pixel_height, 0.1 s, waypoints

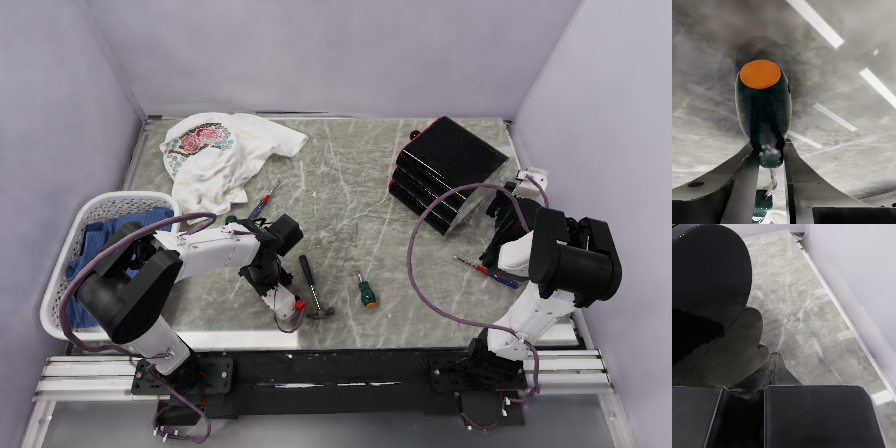R 432 759 540, 28 11 95, 96 0 -28, 0. L -163 847 342, -3 100 0, -74 -2 -67, 20. Camera 860, 2 86 50, 100 -2 0

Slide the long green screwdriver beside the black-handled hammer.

R504191101500501499501 L265275017504506496523
